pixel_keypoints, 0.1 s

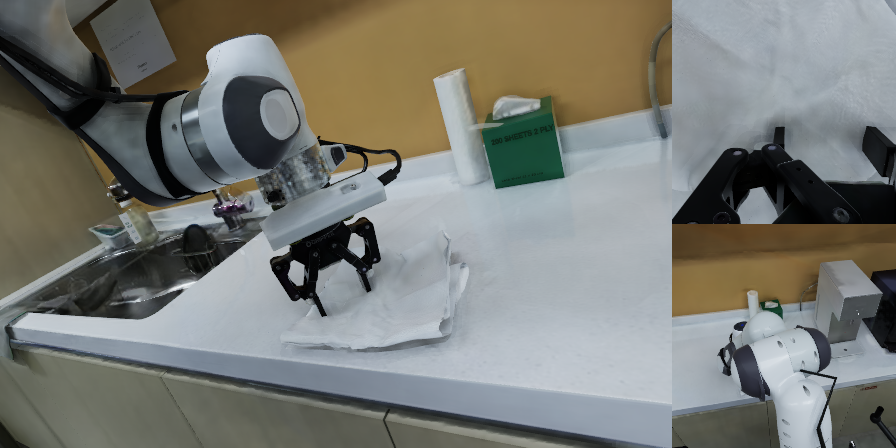R 12 105 589, 35 87 36, -90 41 -12, 61. Camera 299, -34 -88 -32

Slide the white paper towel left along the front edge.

R466533539524626529471662530
